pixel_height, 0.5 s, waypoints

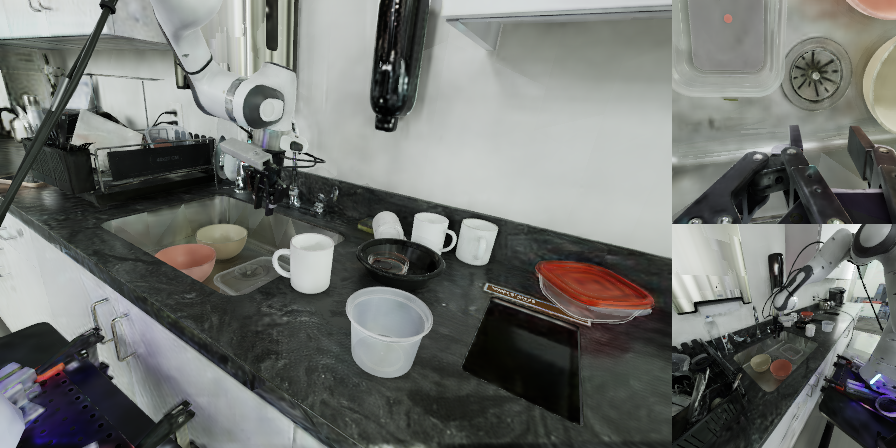R -168 292 829, -12 99 10, -79 -16 59, 37. Camera 490, 3 36 93, 100 -8 0

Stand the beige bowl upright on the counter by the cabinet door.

R239225127505505509499
